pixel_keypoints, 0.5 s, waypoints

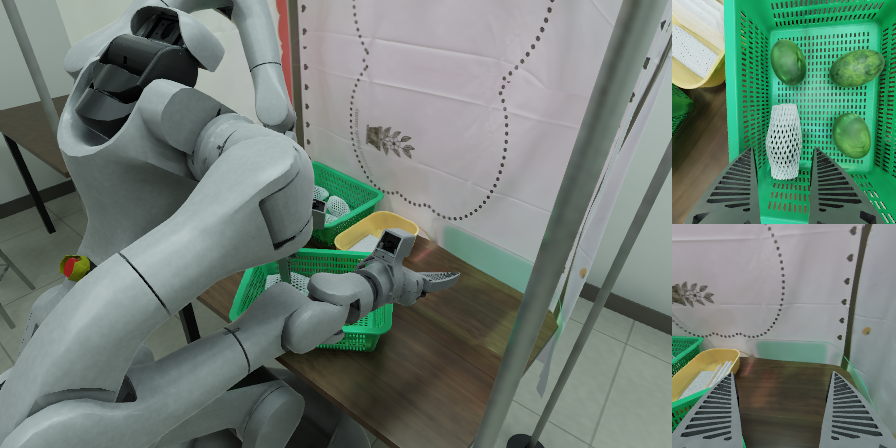R 184 82 874, 59 -10 80, 77 37 -52, 119. L -113 103 1048, 1 74 68, -10 67 -73, 76. Camera 782, 0 -83 -56

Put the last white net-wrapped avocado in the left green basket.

L451537535451611530458564533
